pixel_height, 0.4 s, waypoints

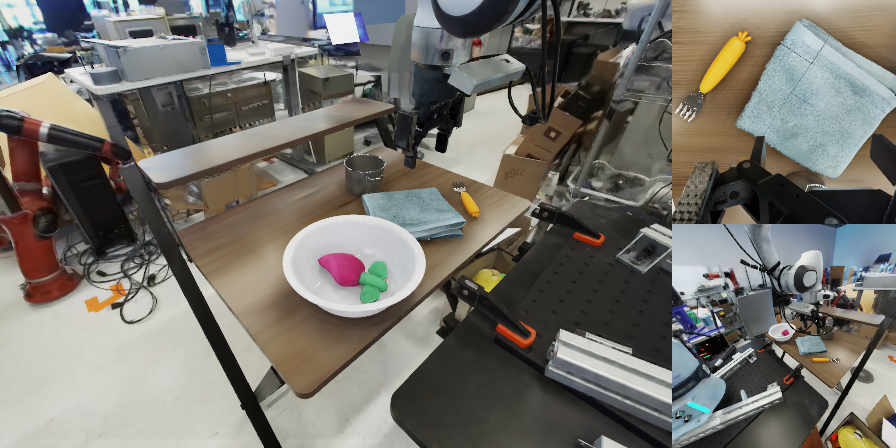R 159 268 563, 2 100 2, -77 3 -64, 87. Camera 397, -2 59 81, 100 3 0

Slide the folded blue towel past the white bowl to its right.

R432160133497499502500
